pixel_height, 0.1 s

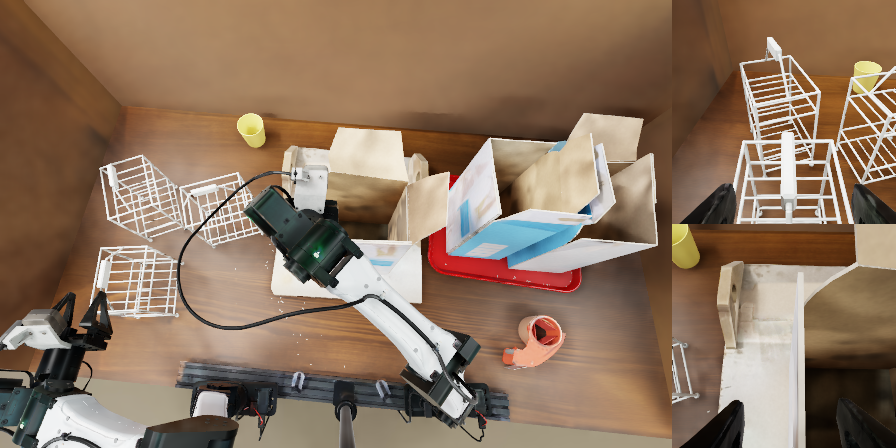R -46 620 246, 3 74 67, 100 0 -5, 45. L -475 642 66, -3 22 97, 100 0 3, 56. Camera 924, 0 95 32, 100 0 0

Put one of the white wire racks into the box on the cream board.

R315205295498502499501 L085299282500500500499
